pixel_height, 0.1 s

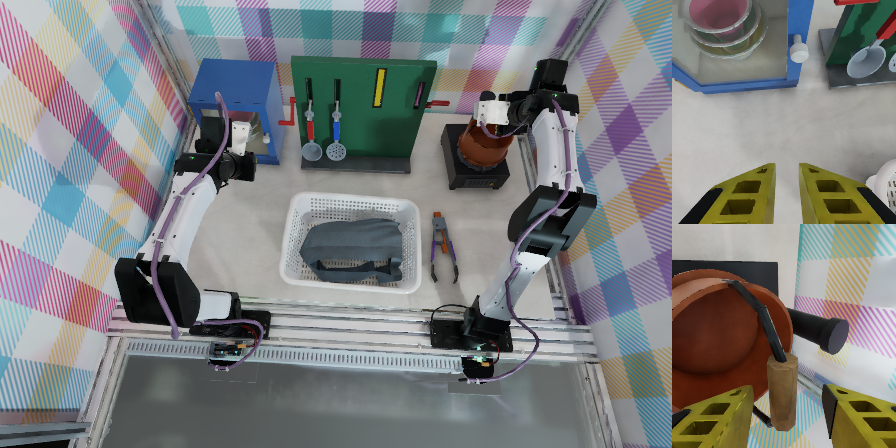R 434 701 683, -2 76 65, -3 -65 76, 44. L -226 732 550, 10 76 64, 99 0 -15, 14. Camera 944, 0 89 46, 100 0 0

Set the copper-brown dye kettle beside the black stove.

R501117239499501500499 L245163213
